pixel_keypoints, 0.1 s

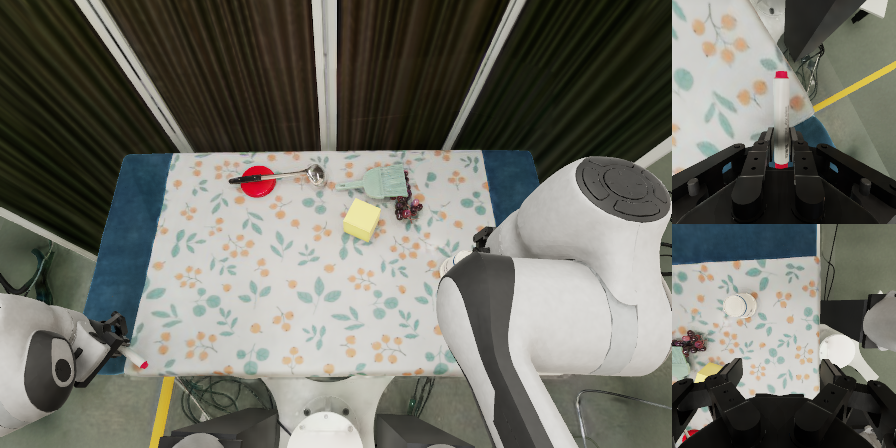R 224 105 586, 0 41 91, -6 91 -41, 85. L -461 259 771, 3 41 91, -53 78 -33, 16. Camera 882, -1 -39 -92

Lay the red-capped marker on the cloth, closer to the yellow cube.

L274638525305659525311647518
